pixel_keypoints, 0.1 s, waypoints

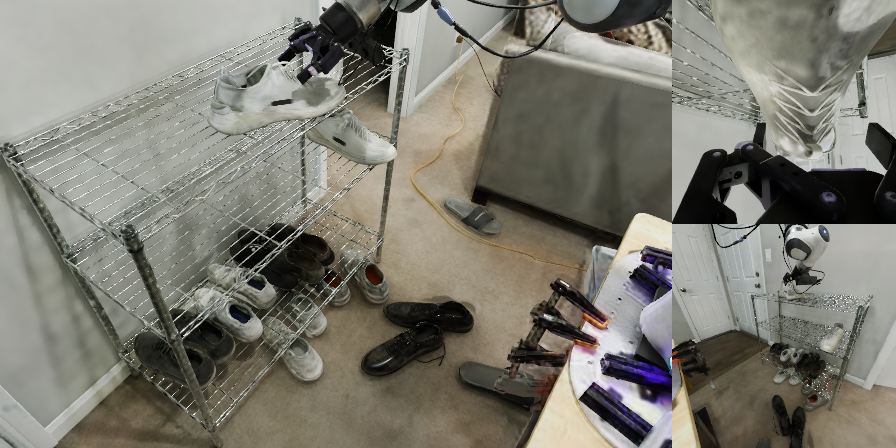R -97 -313 925, -74 66 9, 47 61 -63, 88. Camera 647, 2 -73 -69

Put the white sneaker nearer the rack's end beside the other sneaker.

R487224507435267510453299508
